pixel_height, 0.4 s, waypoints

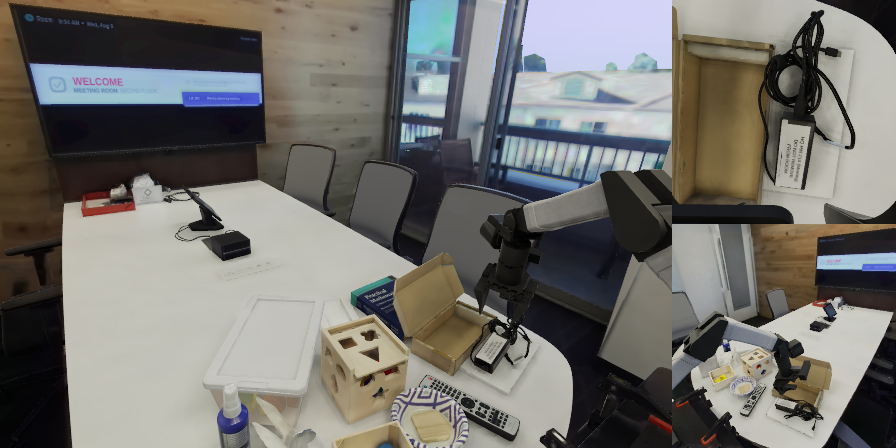R 392 493 720, 11 97 23, 79 5 -61, 66. Camera 640, 1 35 94, 100 -2 0

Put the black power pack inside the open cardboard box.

R498327117491513498499
